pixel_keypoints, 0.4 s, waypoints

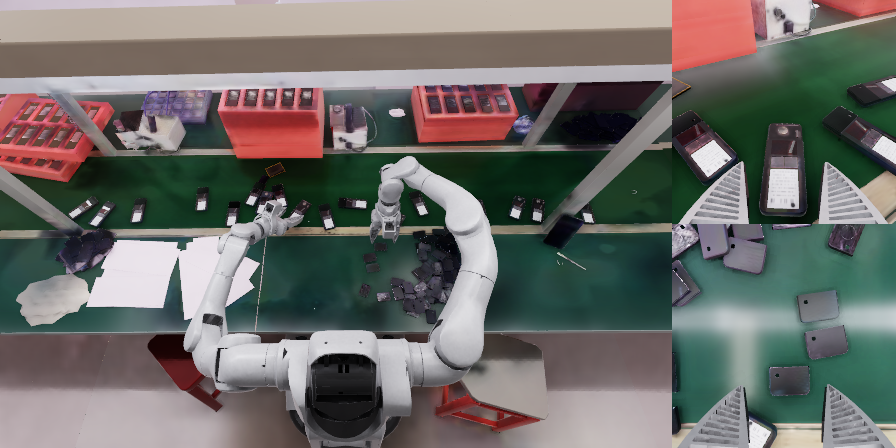R 182 60 1360, 3 57 82, -100 2 3, 73. L -177 -40 1443, 40 -26 88, 86 42 -27, 72. Camera 1269, -3 -50 -86

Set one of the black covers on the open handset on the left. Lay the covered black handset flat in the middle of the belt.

R548497503556524503536525502 L442495504465491504450478502
